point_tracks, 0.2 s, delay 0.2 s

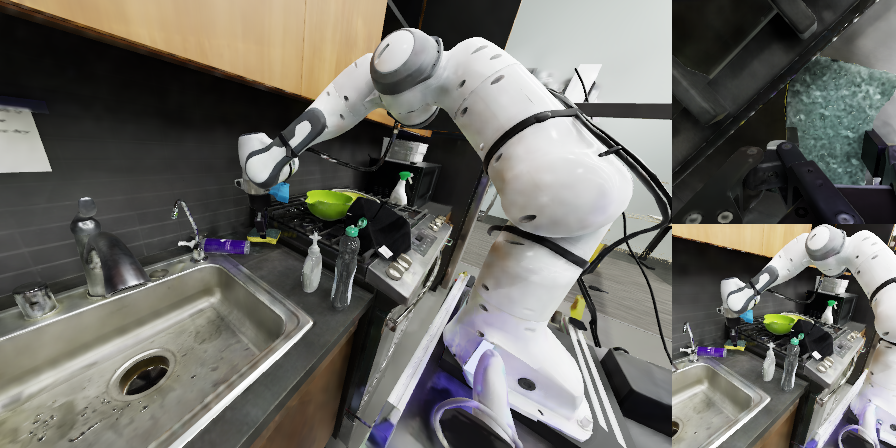R -269 34 789, -5 88 48, 16 48 -86, 48. Camera 382, 13 -92 -38
0: (260.3, 203.6, 0.731)
1: (265.4, 228.6, 0.818)
2: (263.0, 238.1, 0.759)

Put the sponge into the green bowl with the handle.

0: (262.0, 199.9, 0.723)
1: (266.9, 226.9, 0.802)
2: (265.4, 234.0, 0.755)
